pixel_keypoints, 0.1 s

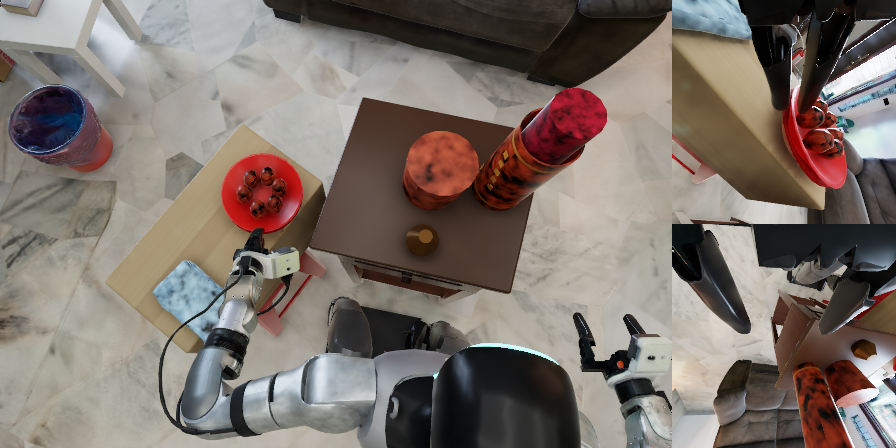R 443 160 707, 0 -75 66, -100 0 0, 78. L -156 27 858, -1 -52 86, -1 -86 -52, 12. Camera 1609, -1 -26 -96

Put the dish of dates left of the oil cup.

R798753500795644500735644500 L413573504422510505424526502
